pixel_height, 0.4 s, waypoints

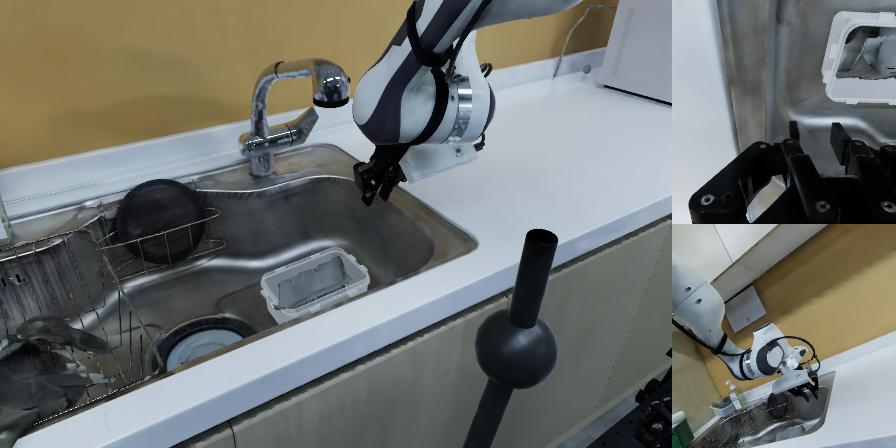R 73 456 829, -22 93 29, -83 -2 -56, 34. Camera 759, 0 53 85, 100 0 0

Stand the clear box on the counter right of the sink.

R358249206496504495497
